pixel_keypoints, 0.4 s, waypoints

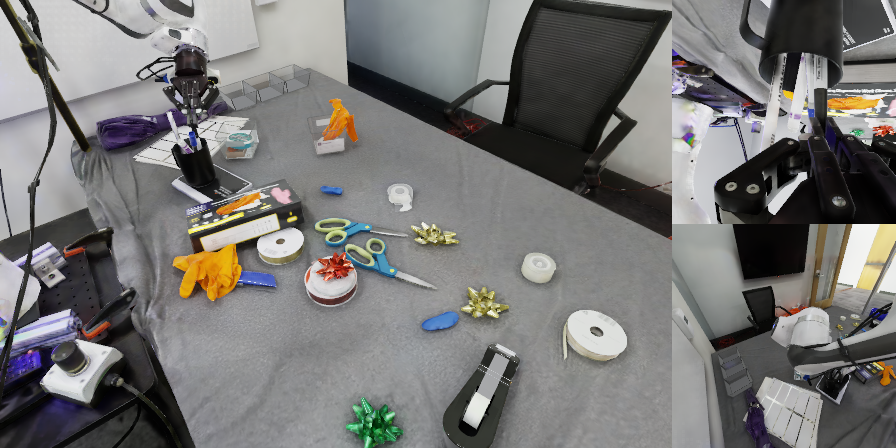R -342 -246 934, 9 98 -19, 99 -7 11, 10. Camera 590, -7 -74 -66

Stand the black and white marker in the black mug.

R356280503354349507363349506
